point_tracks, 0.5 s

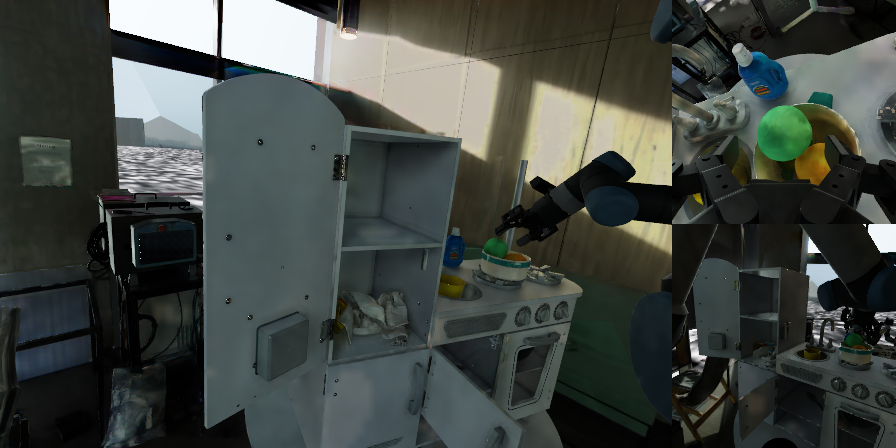R 484 37 911, -46 58 67, 88 36 30, 77. Camera 780, 8 -97 -21
0: (548.2, 211.4, 0.831)
1: (496.7, 231.2, 0.897)
2: (521.9, 243.3, 0.926)

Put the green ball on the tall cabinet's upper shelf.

0: (546.1, 214.0, 0.835)
1: (495.1, 233.6, 0.901)
2: (520.1, 245.7, 0.929)
